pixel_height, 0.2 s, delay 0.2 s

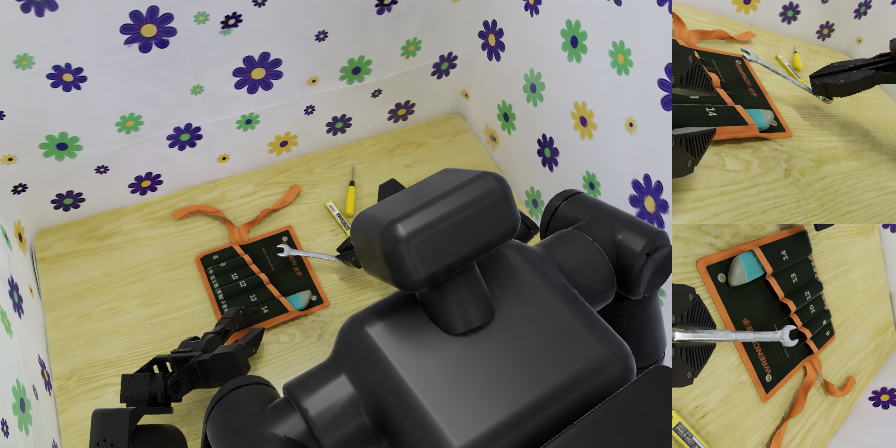R 22 1051 691, -74 67 9, 11 -1 99, 11. L -144 1048 543, 42 52 74, 28 71 -65, 28. Camera 1108, 0 81 59, 100 0 0

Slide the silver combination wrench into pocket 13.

R346254044502458493489 L252323060500500500501
